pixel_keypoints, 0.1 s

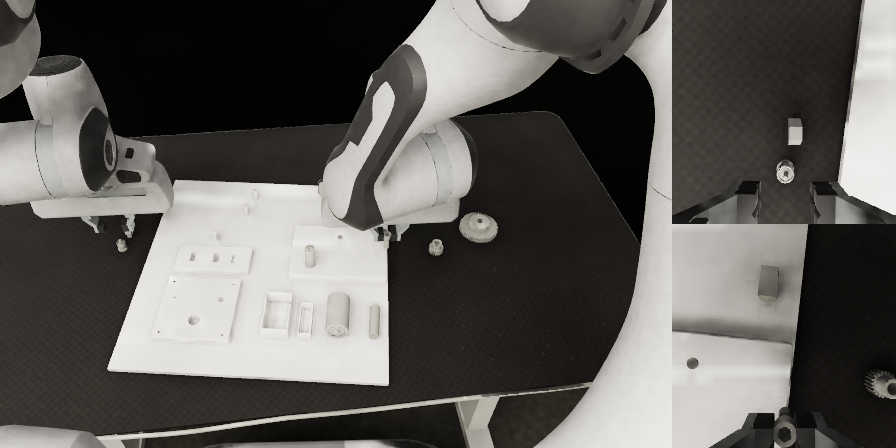R 79 15 907, 0 69 73, 100 -5 4, 12. L -347 1 920, -1 69 72, 100 -5 6, 28. Camera 726, 0 -69 -73

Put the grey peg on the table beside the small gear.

R594450469577538472591536472 L257414500297500500262502500
